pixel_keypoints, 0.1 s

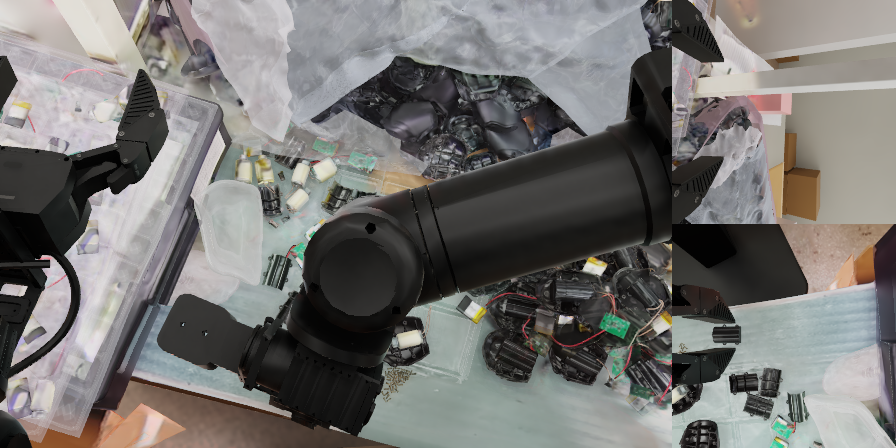R -16 169 708, 0 30 95, 38 -88 28, 32. L -212 -136 559, 9 -82 57, 99 10 -1, 108. Camera 750, 0 -30 -95

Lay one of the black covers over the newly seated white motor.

R482724510475777507494702509
